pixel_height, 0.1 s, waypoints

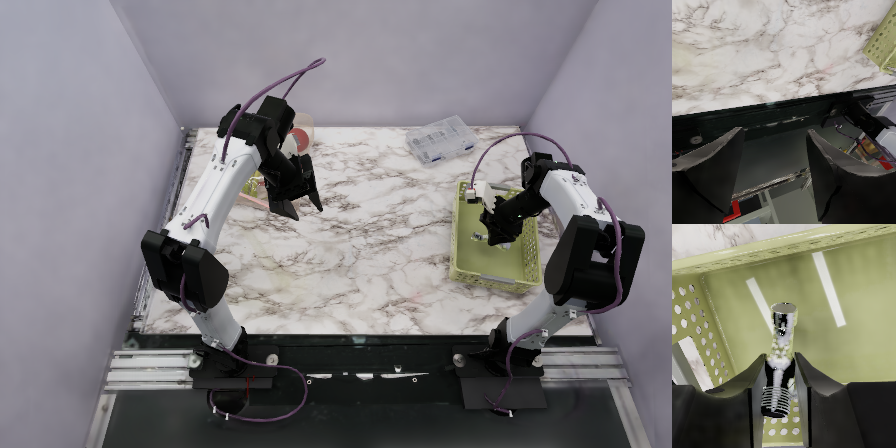R 389 817 458, -42 91 8, 37 9 93, 23. L -70 664 444, 37 92 11, 91 -38 17, 56. Camera 918, 0 86 52, 100 1 0

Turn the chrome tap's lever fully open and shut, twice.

R488246072490502502477 L306208254500500500501
